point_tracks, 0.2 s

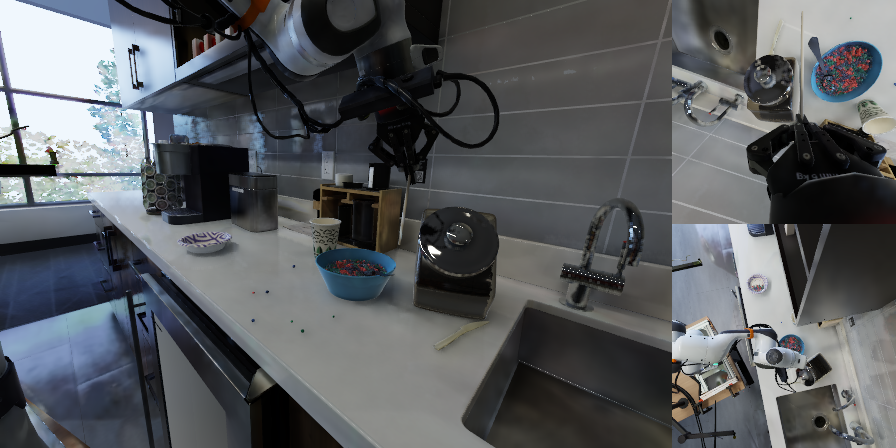R 143 -89 517, 33 84 44, -86 8 50, 5. Camera 433, 3 -97 -23
0: (396.7, 112.8, 0.465)
1: (418.1, 175.9, 0.511)
2: (404.9, 178.1, 0.524)

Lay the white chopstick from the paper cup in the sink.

0: (411.4, 114.0, 0.440)
1: (428.2, 182.3, 0.485)
2: (416.7, 184.0, 0.493)
